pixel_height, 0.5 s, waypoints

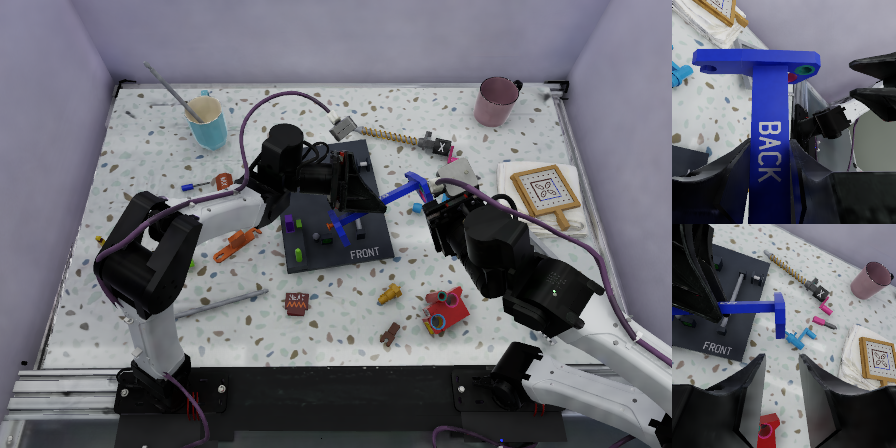R 171 686 407, -26 33 91, 90 -25 35, 33. L 77 765 463, 99 13 0, 10 -77 -64, 32. Camera 949, 0 88 48, 100 0 0

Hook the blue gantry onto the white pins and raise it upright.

R433200250502499498499 L375199208504503494468
